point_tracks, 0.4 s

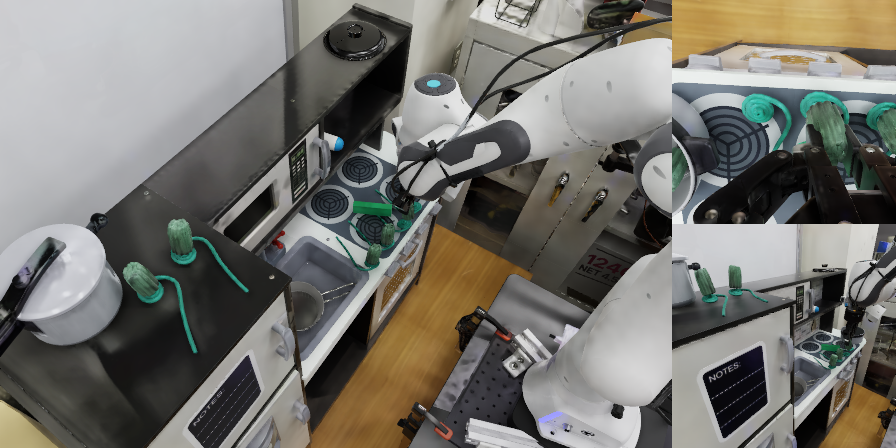R 156 -40 1126, -2 56 83, -53 70 -48, 19. Camera 964, 0 -59 -81
0: (414.4, 171.0, 1.027)
1: (410.5, 200.1, 1.135)
2: (402.5, 212.0, 1.117)

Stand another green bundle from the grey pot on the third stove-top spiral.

0: (412.6, 176.8, 1.042)
1: (406.8, 207.7, 1.146)
2: (402.6, 213.8, 1.137)
